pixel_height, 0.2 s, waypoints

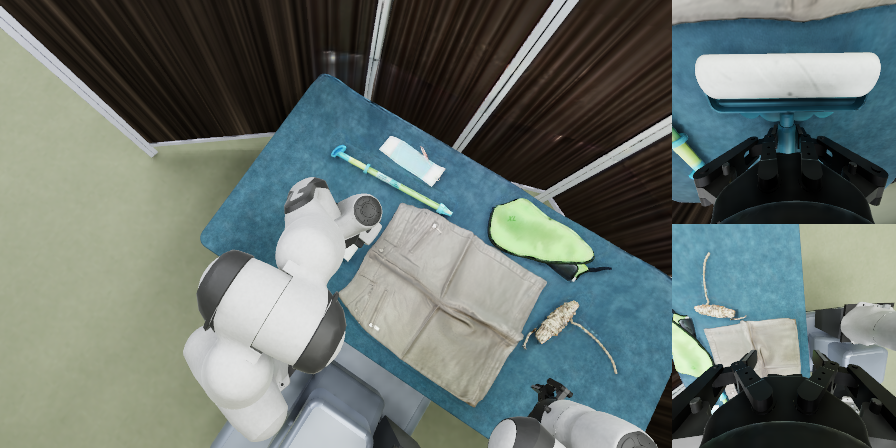R 393 919 -186, -2 100 0, -65 -1 -76, 85. L 2 1195 278, -22 96 16, -59 0 -81, 26. Camera 1219, 0 98 22, 100 0 0

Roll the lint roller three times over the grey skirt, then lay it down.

L336221024500500499475
